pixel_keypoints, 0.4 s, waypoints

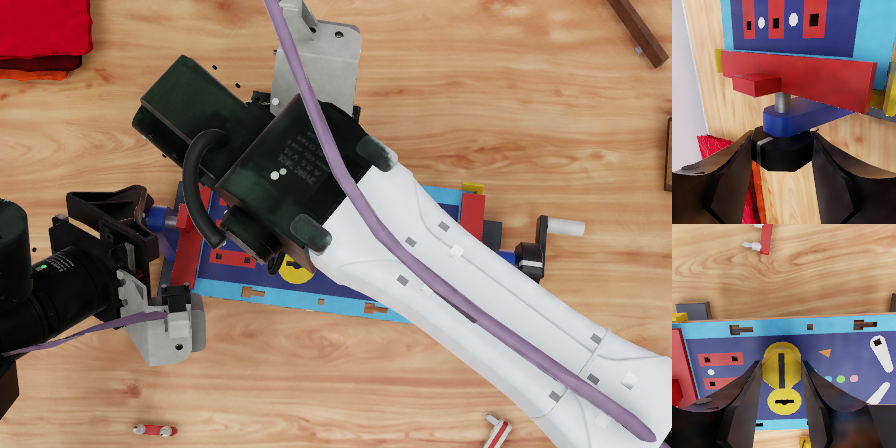R -27 -29 633, 9 -25 96, 99 15 -5, 32. L -180 -4 670, 57 -39 72, -8 85 52, 44. Camera 755, 0 -24 -97

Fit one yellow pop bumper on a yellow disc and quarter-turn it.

R446505496429443498507461496 L192580500307508483305480518
